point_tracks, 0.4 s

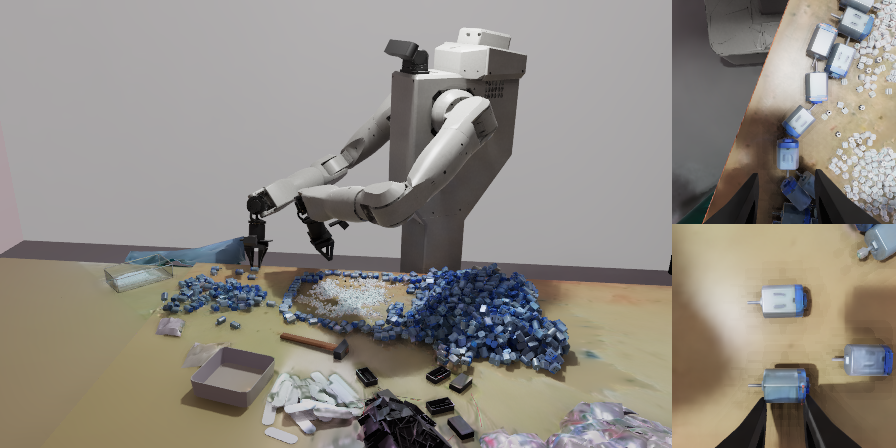R -281 143 2076, -4 100 2, -99 -4 11, 23. L -28 109 2031, 33 86 40, 26 33 -91, 34. Camera 871, 0 -94 -34
0: (256.9, 230.7, 2.074)
1: (261.7, 265.2, 2.074)
2: (249.8, 264.7, 2.078)
10: (315.9, 225.8, 1.983)
11: (329.8, 258.7, 2.006)
12: (325.8, 252.8, 2.055)

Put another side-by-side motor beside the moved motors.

0: (257.2, 232.3, 2.074)
1: (260.4, 266.7, 2.074)
2: (251.2, 266.2, 2.078)
10: (316.3, 230.4, 1.988)
11: (330.1, 263.2, 2.012)
12: (326.2, 257.1, 2.061)
